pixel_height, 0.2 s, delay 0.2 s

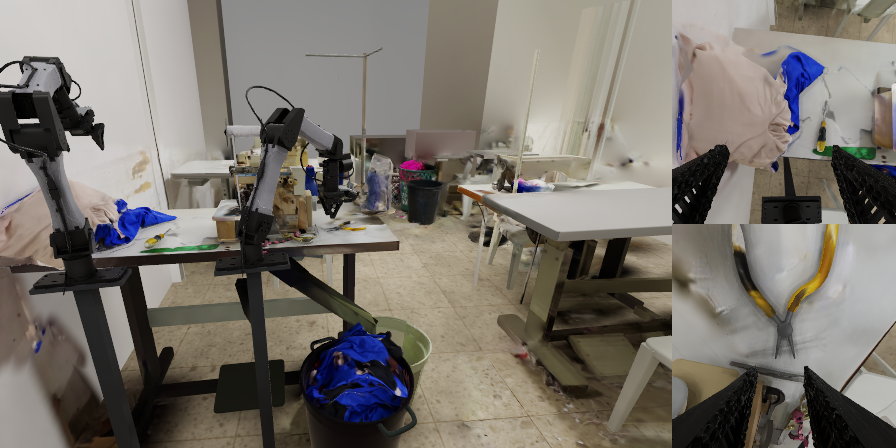R -21 398 1222, -1 100 0, 40 1 -91, 45. L -772 137 1083, -10 86 50, 98 -1 21, 94. Camera 466, 0 34 94, 100 0 0

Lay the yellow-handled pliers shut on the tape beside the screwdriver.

R331214067500503499501 L085147329
